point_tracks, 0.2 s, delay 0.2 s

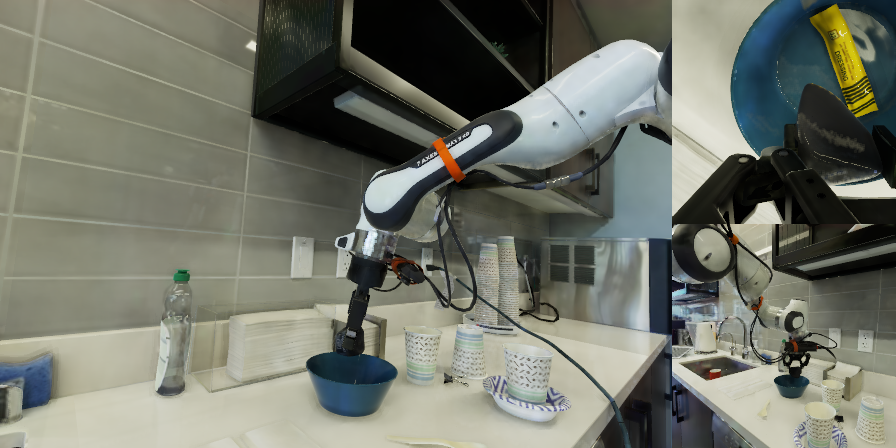R 27 230 649, -25 96 -7, -8 -9 -99, 47. Camera 287, 7 -99 8
0: (364.5, 281.1, 0.657)
1: (350.0, 335.9, 0.682)
2: (348.8, 344.8, 0.616)

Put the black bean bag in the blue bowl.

0: (354.6, 305.1, 0.652)
1: (341.1, 362.7, 0.658)
2: (340.1, 367.3, 0.633)
